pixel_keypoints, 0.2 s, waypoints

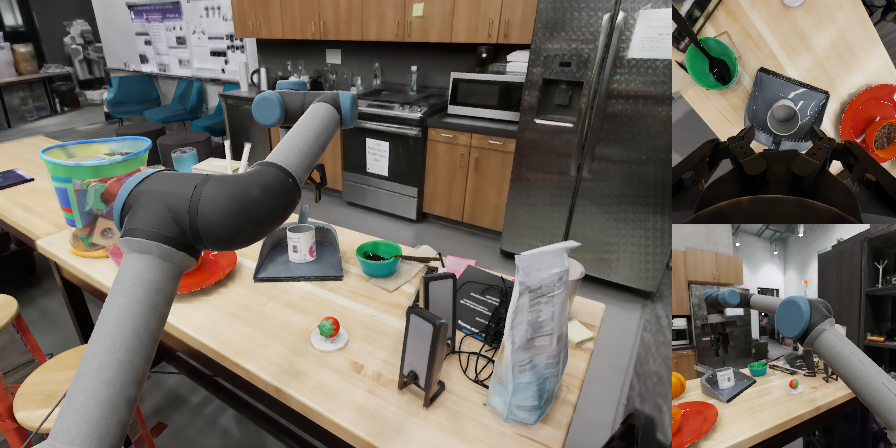R -95 -57 1141, 4 94 33, -96 13 -27, 85. Camera 611, -4 -90 -44

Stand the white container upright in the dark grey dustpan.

R461402503484465503442473501
